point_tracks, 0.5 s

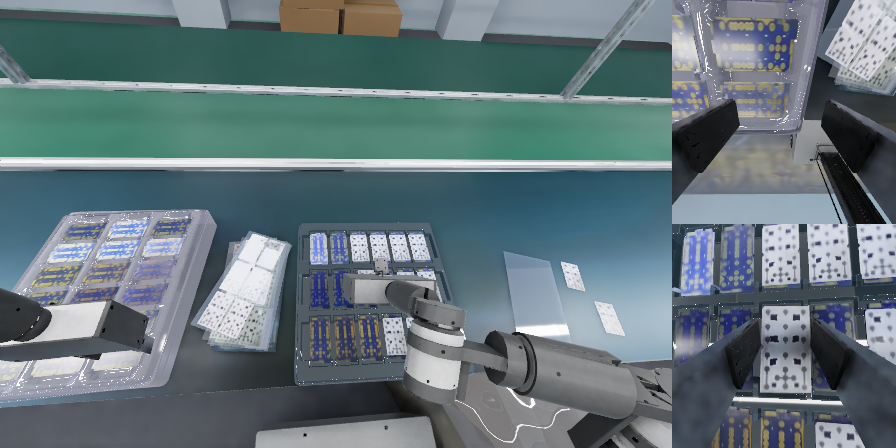R 78 132 611, -16 8 98, 99 5 15, 42. L -355 205 431, -4 56 83, 99 -7 9, 71. Camera 620, 7 -56 -83
0: (387.4, 288.4, 0.493)
1: (356.5, 280.0, 0.606)
2: (382.2, 280.6, 0.615)
10: (60.5, 331.9, 0.331)
11: (150.4, 344.8, 0.435)
12: (91.5, 351.0, 0.426)

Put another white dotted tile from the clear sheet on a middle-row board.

0: (382.8, 290.3, 0.494)
1: (354.1, 281.0, 0.608)
2: (378.3, 281.5, 0.617)
10: (60.5, 331.8, 0.331)
11: (150.0, 344.7, 0.435)
12: (91.8, 350.8, 0.426)
